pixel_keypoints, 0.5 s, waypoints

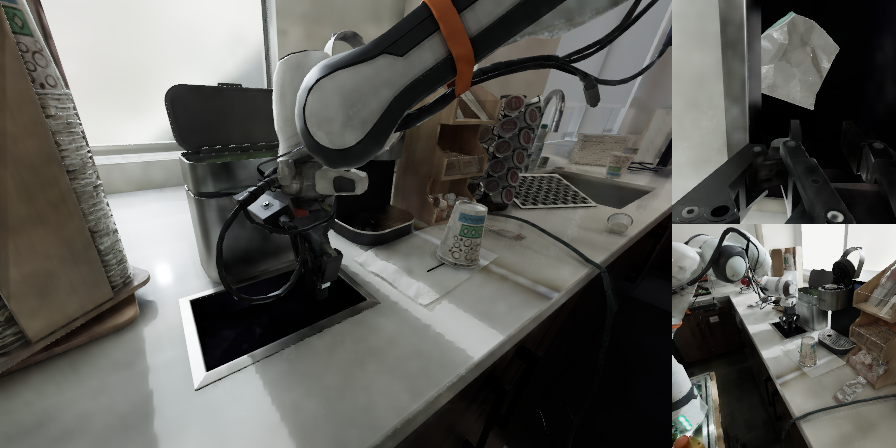R -34 109 466, 4 94 33, -55 -26 80, 36. Camera 313, 3 -91 -42

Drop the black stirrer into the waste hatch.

R504453478515562502501548479
